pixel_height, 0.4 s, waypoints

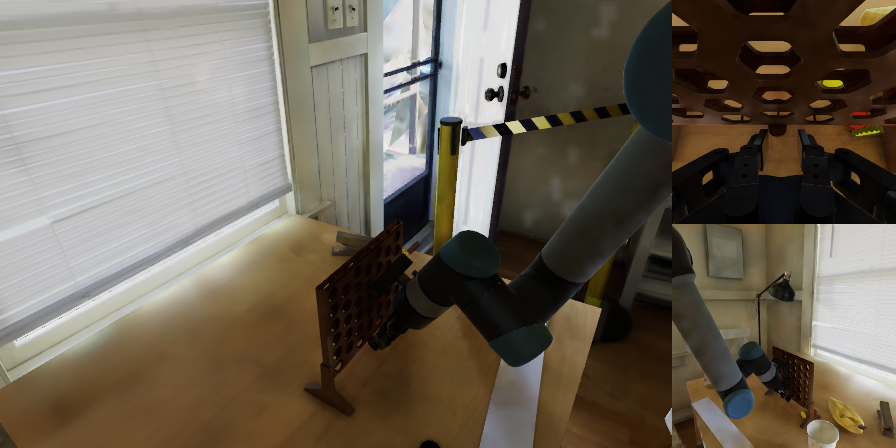R 53 576 606, -44 84 32, 58 0 81, 27. Camera 633, -3 47 88, 100 6 0

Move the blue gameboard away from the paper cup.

R393336078500500500513
